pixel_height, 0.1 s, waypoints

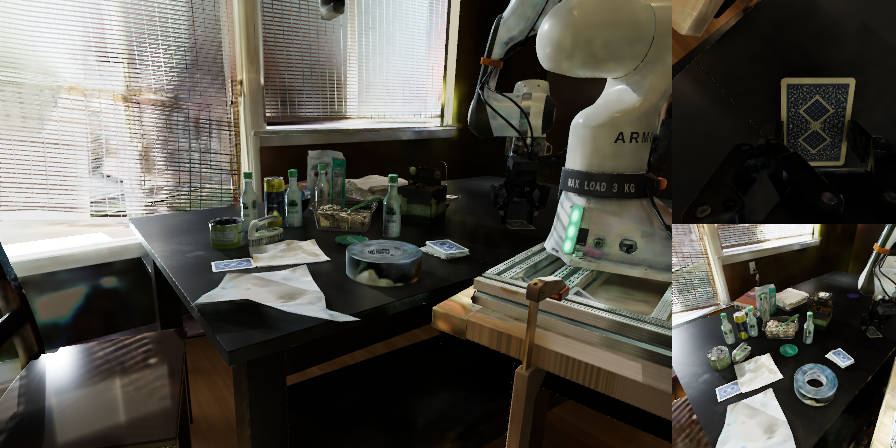R 468 262 1057, 0 100 0, -100 0 7, 62. Camera 309, 0 24 97, 100 0 0

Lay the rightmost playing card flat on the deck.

R506220060500497499461
